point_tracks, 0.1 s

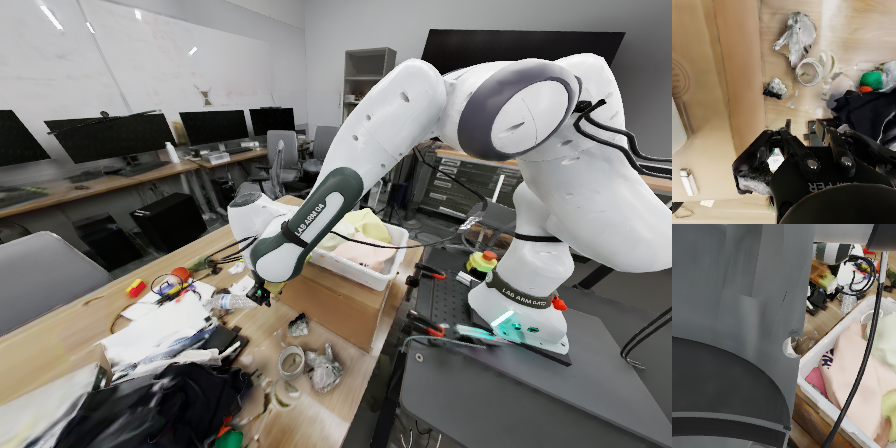R -195 229 588, -2 83 56, -47 48 -74, 42. Camera 789, 2 -82 -58
0: (266.3, 270.8, 0.521)
1: (280.3, 290.0, 0.610)
2: (266.2, 305.2, 0.565)

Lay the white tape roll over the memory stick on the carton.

0: (265.7, 285.6, 0.520)
1: (280.3, 301.7, 0.611)
2: (265.8, 318.0, 0.567)
